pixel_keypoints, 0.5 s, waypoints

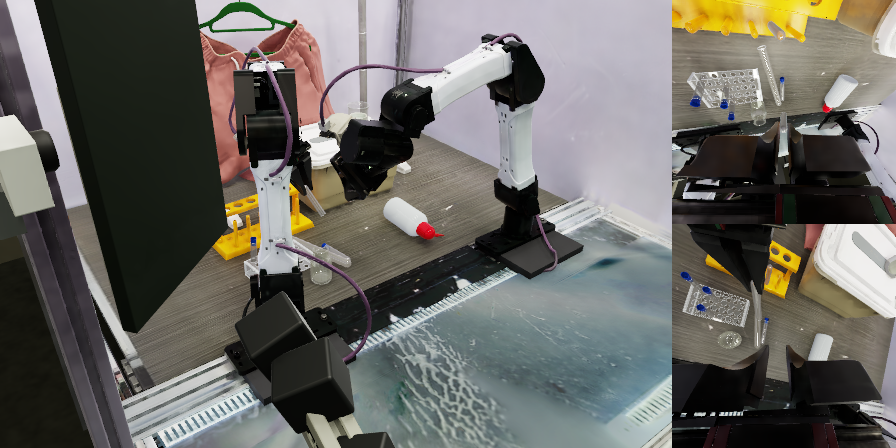R 33 -71 1167, -53 21 82, 55 -65 52, 27. L -69 -78 1206, 21 74 64, 69 -58 44, 12. Camera 723, 0 -85 -52

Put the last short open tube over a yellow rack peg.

R541415540506473523516461526 L420376485423433499414439503
